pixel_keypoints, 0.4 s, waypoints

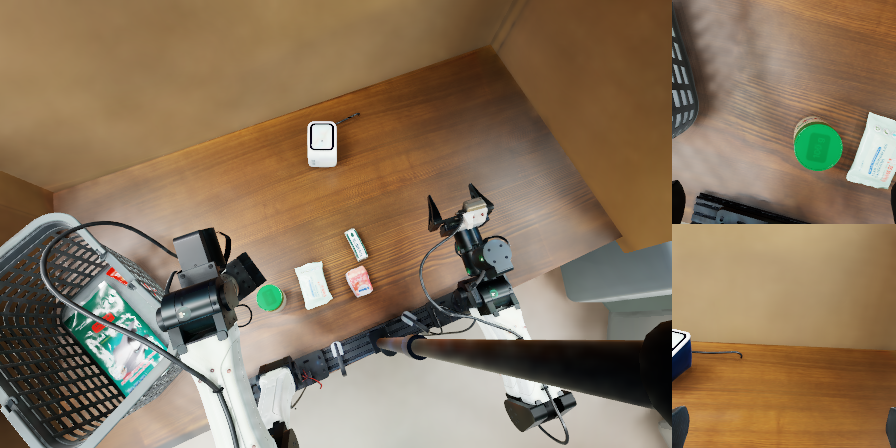R 279 -70 795, -24 -93 29, 96 -26 -4, 101. L -217 123 652, -23 8 97, 81 -54 23, 96. Camera 936, 0 -32 -95

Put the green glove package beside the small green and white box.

R632526500590467499639447499 L302641354345580384280646358
